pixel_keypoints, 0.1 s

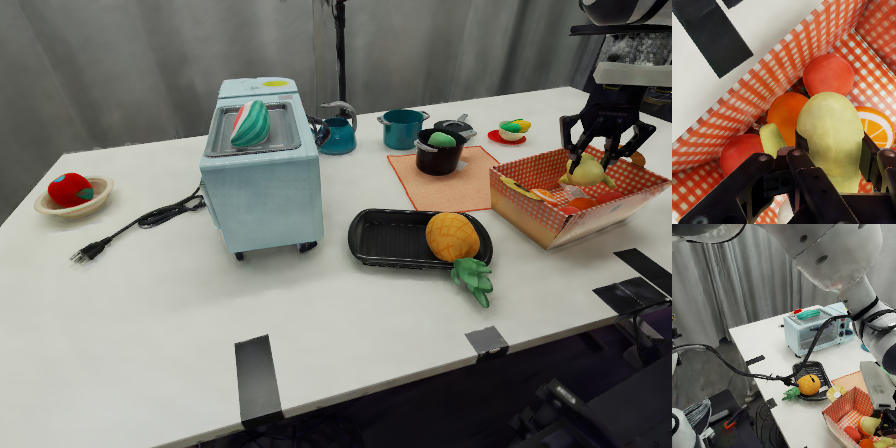R 465 -100 610, -7 91 42, -93 -21 31, 39. Camera 434, -4 -78 -63

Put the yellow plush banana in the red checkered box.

R767341535747439544735436525
